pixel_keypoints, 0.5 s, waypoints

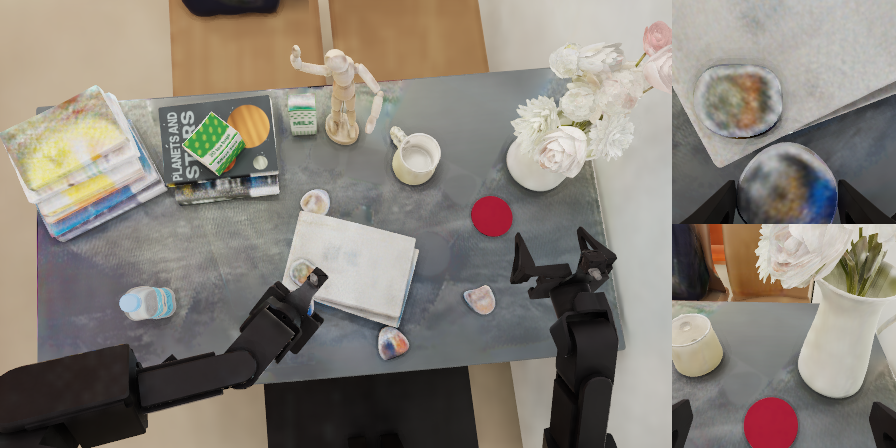R 347 22 794, -9 -86 51, 100 -9 1, 99. L -67 146 873, 19 -10 98, 77 63 -9, 55. Camera 1002, 0 -16 -99

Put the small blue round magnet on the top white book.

R737624500 L483599515509588514488563512
